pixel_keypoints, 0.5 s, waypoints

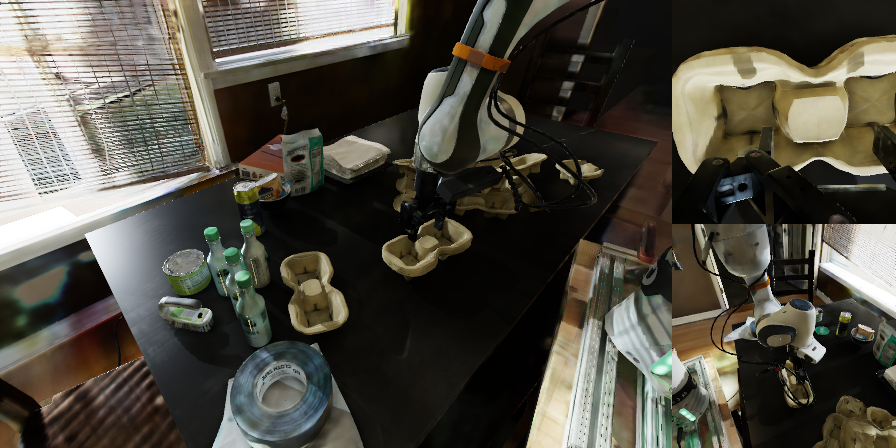R 203 21 752, 3 82 57, -86 31 -40, 75. Camera 540, -4 -81 -58

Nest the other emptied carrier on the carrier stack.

R567441426580520400538514461
